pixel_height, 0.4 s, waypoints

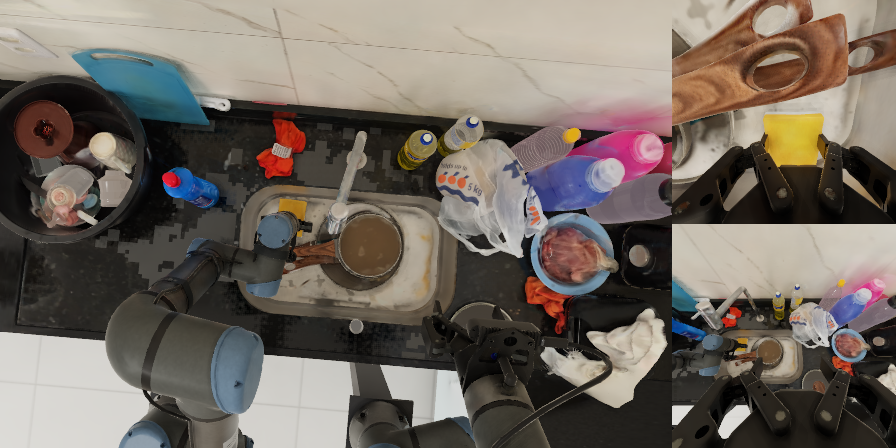R 206 710 -99, 5 86 50, 100 -1 -9, 87. L -131 1297 65, 1 99 10, -99 0 14, 69. Camera 1331, 0 100 5, 100 0 0

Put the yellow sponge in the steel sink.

L291223016500500500460
